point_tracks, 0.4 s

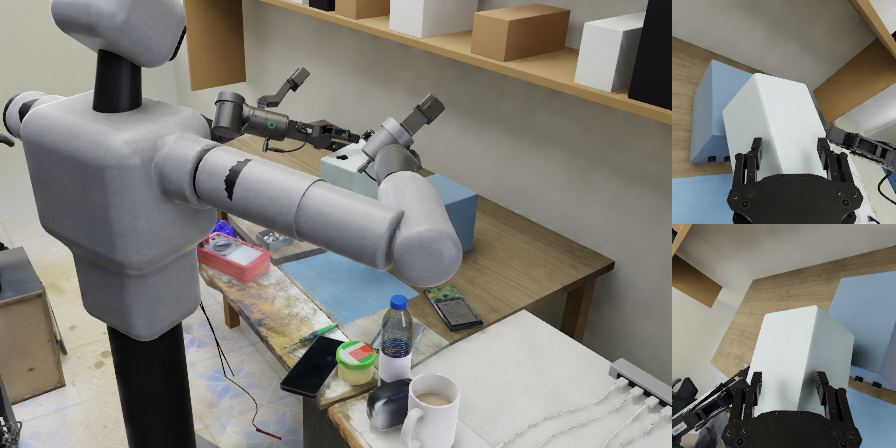R 93 -149 1400, 4 -7 100, 71 71 2, 59. L 29 -171 1449, 96 20 21, 25 -19 -95, 61. Camera 831, 1 -88 -47
0: (383.2, 148.6, 1.281)
1: (368.0, 137.4, 1.399)
2: (395.1, 164.7, 1.401)
10: (294.7, 130.2, 1.424)
11: (354.8, 137.5, 1.411)
12: (344.5, 148.9, 1.488)

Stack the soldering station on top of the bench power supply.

0: (386.9, 141.8, 1.301)
1: (372.8, 128.2, 1.418)
2: (398.2, 153.1, 1.422)
10: (311.7, 123.0, 1.427)
11: (371.7, 128.1, 1.412)
12: (362.4, 141.2, 1.484)
